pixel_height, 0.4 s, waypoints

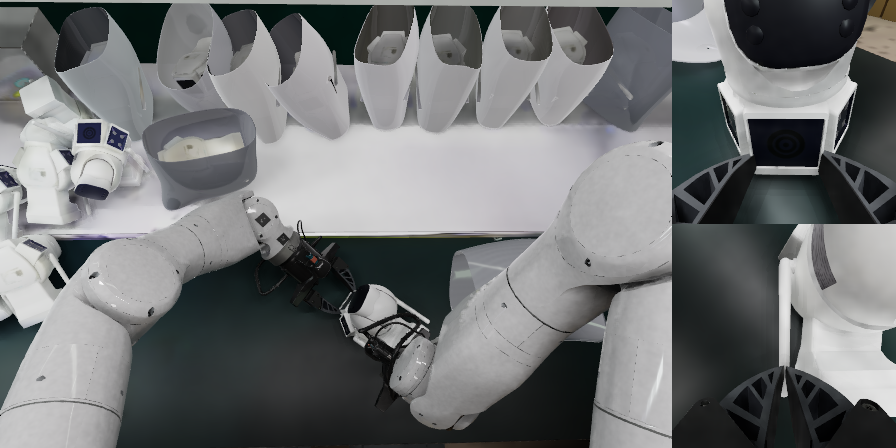R 118 792 66, -8 98 18, 56 -10 82, 3. L 26 824 199, 69 57 -44, -55 1 -84, 55. Camera 856, 1 91 41, 100 -1 0

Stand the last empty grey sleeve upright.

R398363108499500501499 L345300032501500500458
